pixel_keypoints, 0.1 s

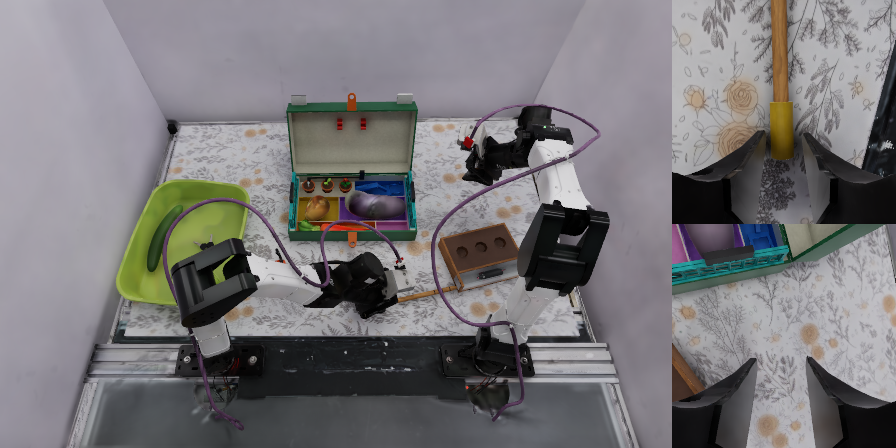R 319 -135 984, -64 -1 77, 26 -94 21, 38. L 110 192 988, 70 24 67, 21 83 -51, 31. Camera 972, -3 -51 -86

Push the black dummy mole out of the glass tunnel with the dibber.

R678409500628431501633403499 L512608498549633495542600499
